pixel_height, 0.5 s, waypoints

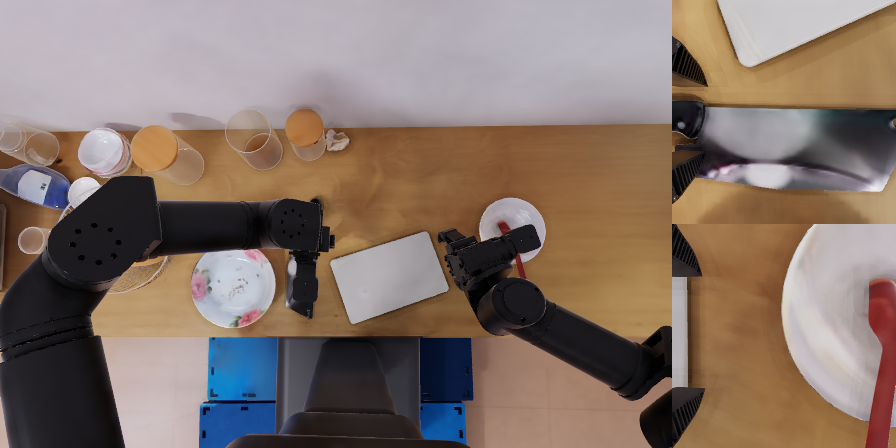R 243 885 10, 0 100 0, 34 0 -94, 85. L -81 898 52, -4 100 0, -100 -4 6, 54. Camera 917, -3 99 11, 100 3 0

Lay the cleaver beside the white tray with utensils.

R450260031500500500501 L313242012500500500501
